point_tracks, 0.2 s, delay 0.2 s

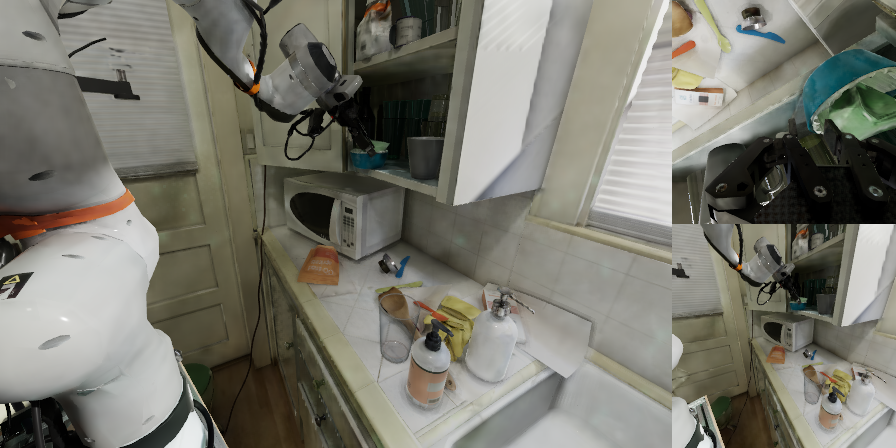R 102 -218 782, 59 61 53, -2 -65 76, 36. Camera 511, 0 -93 -37
0: (347.6, 115.7, 0.718)
1: (372.0, 153.7, 0.760)
2: (369.8, 145.3, 0.803)

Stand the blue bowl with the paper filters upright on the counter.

0: (348.2, 124.7, 0.738)
1: (371.5, 161.3, 0.783)
2: (369.1, 152.5, 0.825)
